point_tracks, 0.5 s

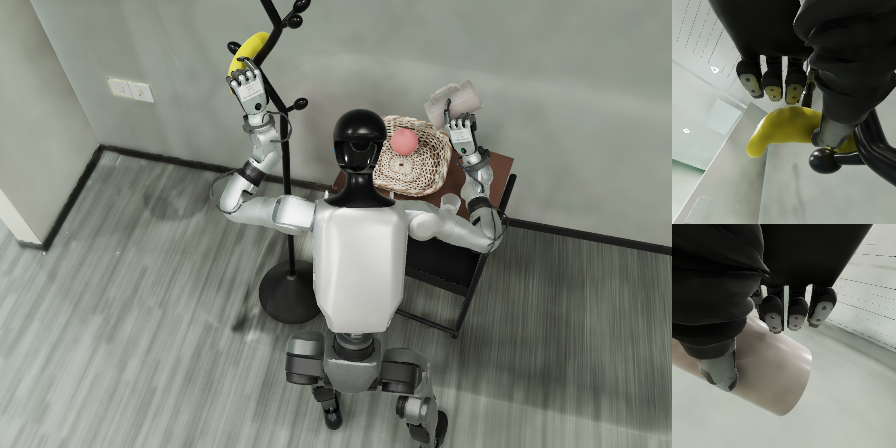R 315 -285 1546, 12 -87 47, 52 46 72, 64, tips -20 -67 135, -25 -152 133, -3 -86 83, 11 -91 81, 23 -97 75. L -215 -359 1388, -26 -86 43, -9 -42 -90, 29, tips 4 80 135, 4 124 137, 9 90 84, 21 92 80, 32 98 73. Camera 2098, 0 -55 -83
0: (459.2, 150.3, 1.489)
1: (454.0, 101.5, 1.515)
2: (466.6, 121.2, 1.576)
3: (-0.020, -0.067, 0.135)
4: (-0.025, -0.152, 0.133)
5: (-0.003, -0.086, 0.083)
6: (0.011, -0.091, 0.081)
7: (0.023, -0.097, 0.075)
10: (252.1, 107.4, 1.337)
11: (238.7, 58.9, 1.366)
12: (243.7, 73.0, 1.411)
13: (0.004, 0.080, 0.135)
14: (0.004, 0.124, 0.137)
15: (0.009, 0.090, 0.084)
16: (0.021, 0.092, 0.080)
17: (0.032, 0.098, 0.073)

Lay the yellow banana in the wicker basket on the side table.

0: (467.9, 167.2, 1.521)
1: (472.3, 122.7, 1.553)
2: (483.5, 130.8, 1.572)
10: (252.2, 107.3, 1.337)
11: (240.3, 63.1, 1.379)
12: (242.3, 68.8, 1.397)
